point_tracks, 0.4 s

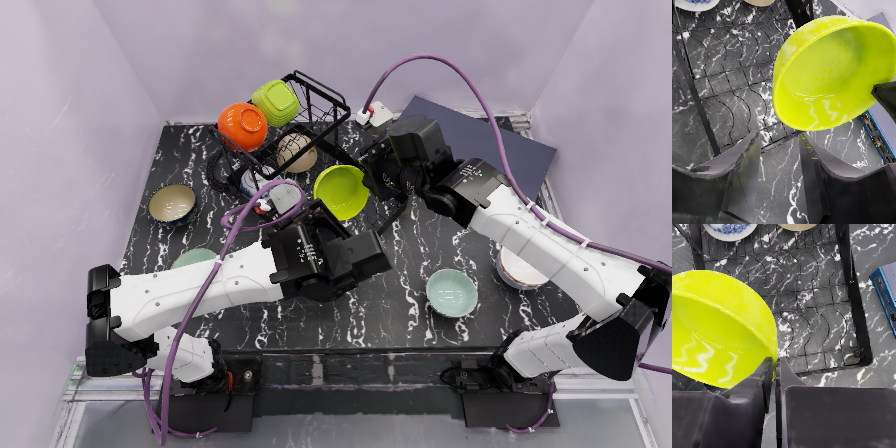R 60 -87 719, -51 -28 81, 78 -55 30, 4. L -21 -1 682, -15 -57 81, 81 -54 -24, 30. Camera 850, -2 -51 -86
0: (408.7, 192.0, 0.621)
1: (362.5, 181.9, 0.715)
2: (371.7, 175.7, 0.722)
10: (334.2, 267.2, 0.586)
11: (335.7, 216.1, 0.676)
12: (314.0, 230.8, 0.688)

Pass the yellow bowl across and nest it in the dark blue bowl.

0: (408.7, 192.0, 0.621)
1: (363.2, 181.5, 0.716)
2: (371.0, 176.1, 0.722)
10: (332.3, 253.1, 0.603)
11: (332.6, 207.7, 0.698)
12: (311.6, 223.0, 0.707)
